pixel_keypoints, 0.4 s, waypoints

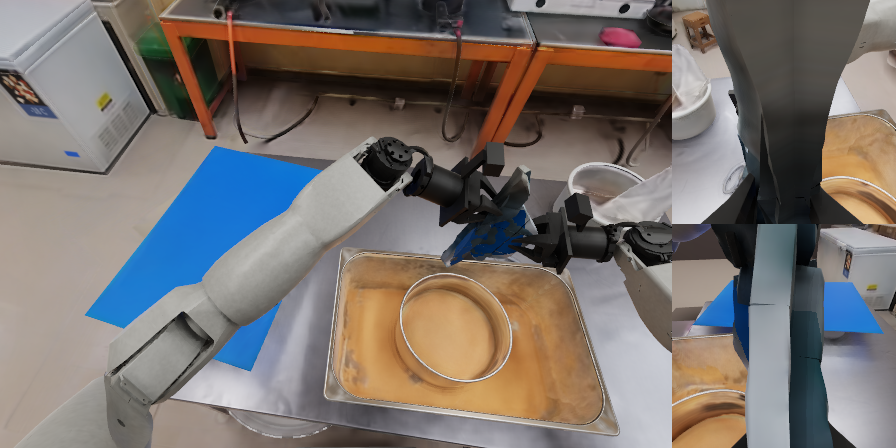R 317 23 617, -95 -7 32, 25 -79 56, 16. L 271 -22 554, 92 35 17, -22 83 -51, 24. Base. Head 0 55. Camera 832, -1 -57 -82

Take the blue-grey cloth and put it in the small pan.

R745527500670526507669512493 L599441500662488512661474489 B503519514 E500500
